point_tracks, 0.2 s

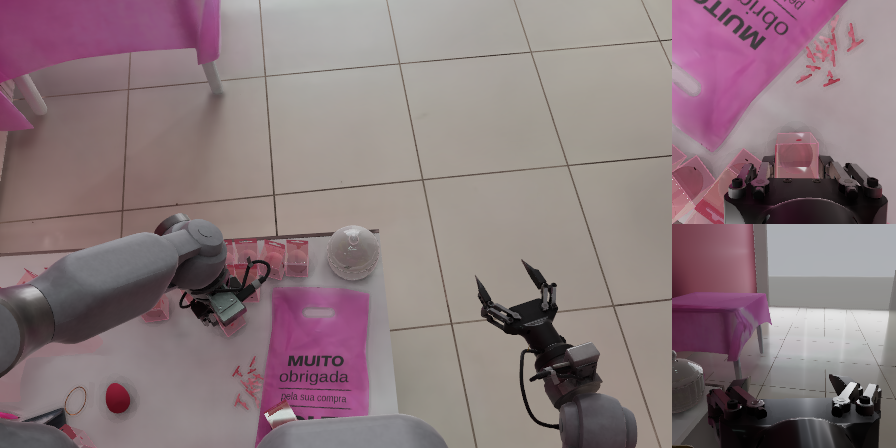R 286 81 1038, -30 -71 64, 95 -29 12, 88. L -203 171 1115, 1 44 90, -78 57 -27, 41. Camera 1116, -1 -44 -90
0: (535.7, 327.2, 0.962)
1: (471.9, 280.0, 1.032)
2: (528.5, 261.5, 1.045)
10: (215.4, 294.2, 1.008)
11: (213.9, 325.6, 1.107)
12: (240.9, 305.7, 1.124)

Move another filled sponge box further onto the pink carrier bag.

10: (215.4, 294.2, 1.008)
11: (215.5, 324.4, 1.108)
12: (239.3, 306.9, 1.123)
